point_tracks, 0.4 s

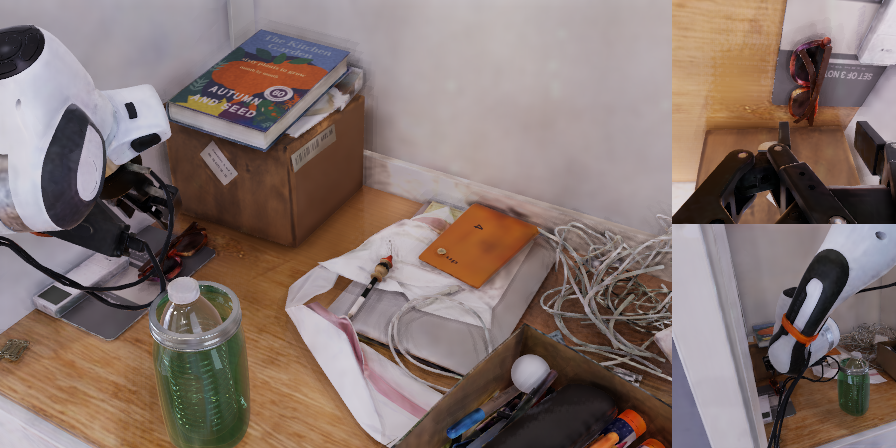R -236 -12 990, 14 41 90, -92 -28 27, 52. Camera 666, 0 -83 -57
0: (110.1, 169.5, 0.882)
1: (172.8, 222.6, 0.980)
2: (124.1, 206.8, 1.000)

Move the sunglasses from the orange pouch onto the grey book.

done
